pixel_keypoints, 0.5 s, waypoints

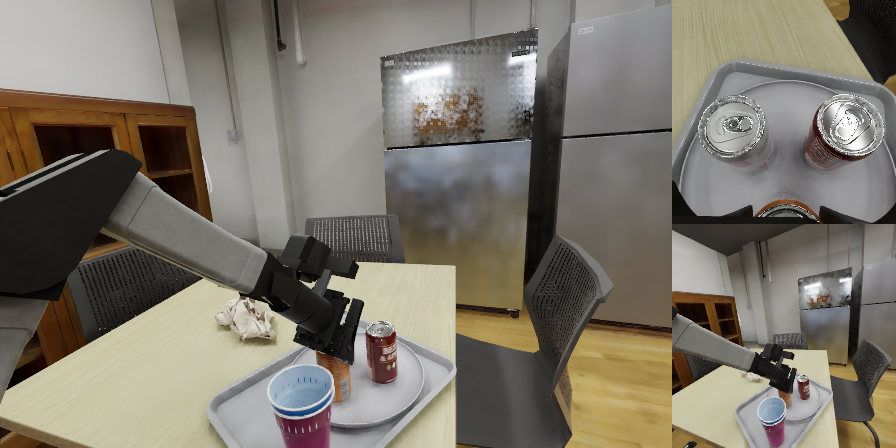R -1 239 603, 48 52 71, 80 7 -59, 55. Camera 452, -8 -97 -23

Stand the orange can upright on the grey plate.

R465668497487687494516703504
